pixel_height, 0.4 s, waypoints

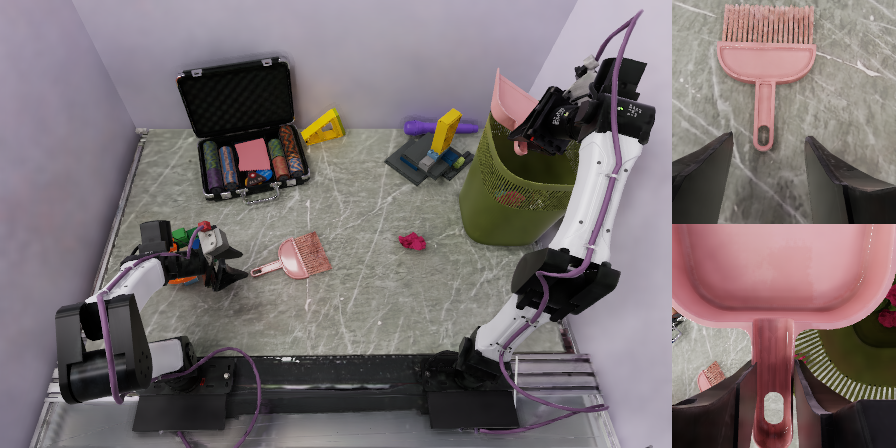R 383 592 574, -16 67 73, 87 45 -22, 26. L -199 854 413, 87 34 35, 38 -1 -92, 52. Camera 947, 2 85 52, 100 -3 0

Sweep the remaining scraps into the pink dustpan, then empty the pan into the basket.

R497135363517489478474 L240263093500500500501
